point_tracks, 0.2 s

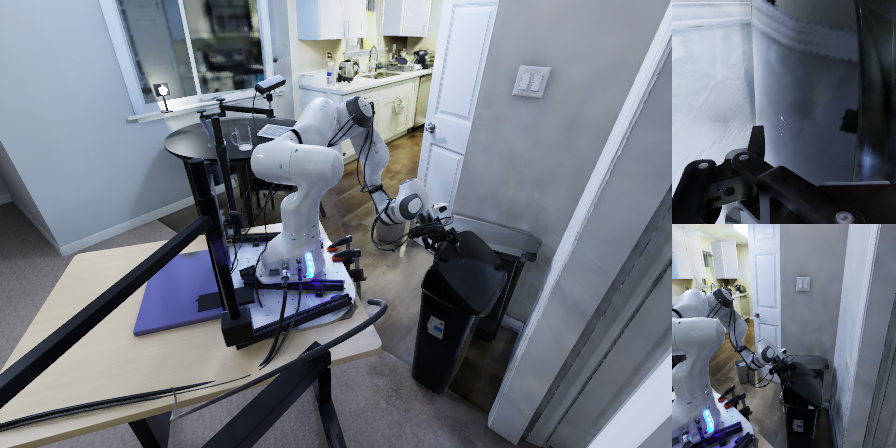R 457 122 1319, 52 84 17, -63 24 74, 88. Camera 709, 0 -85 -53
0: (434.8, 229.3, 1.299)
1: (460.6, 251.7, 1.279)
2: (437.1, 256.3, 1.359)

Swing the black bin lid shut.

0: (429.3, 232.9, 1.329)
1: (455.5, 254.1, 1.302)
2: (433.4, 259.8, 1.382)
